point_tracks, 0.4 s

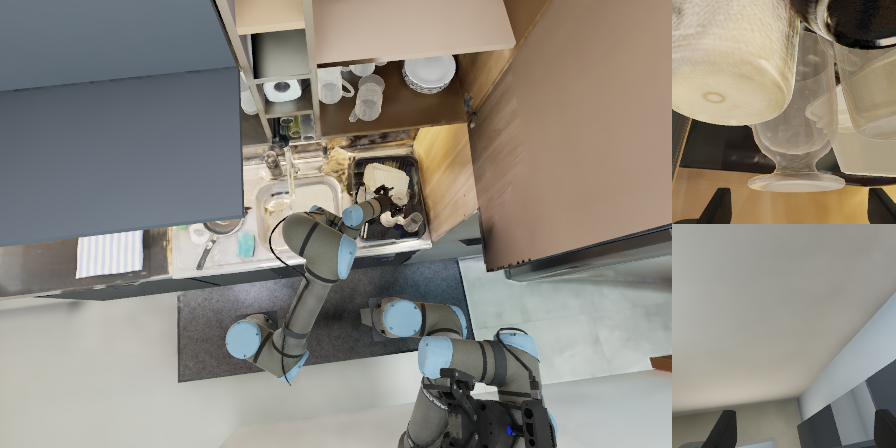R 126 273 468, -77 -34 -54, 10 -90 42, 88. L 272 -116 1485, 69 -29 66, -54 -81 21, 87. Camera 1572, 0 -25 -97
0: (476.3, 425.6, 0.533)
1: (429.1, 471.5, 0.445)
2: (427.9, 380.9, 0.491)
10: (382.2, 204.1, 1.406)
11: (391.6, 187.4, 1.497)
12: (406.0, 207.1, 1.474)

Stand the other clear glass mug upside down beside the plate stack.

0: (476.3, 425.8, 0.533)
1: (429.1, 471.5, 0.445)
2: (427.9, 381.1, 0.491)
10: (386.2, 202.6, 1.424)
11: (395.3, 186.3, 1.516)
12: (409.6, 205.8, 1.493)
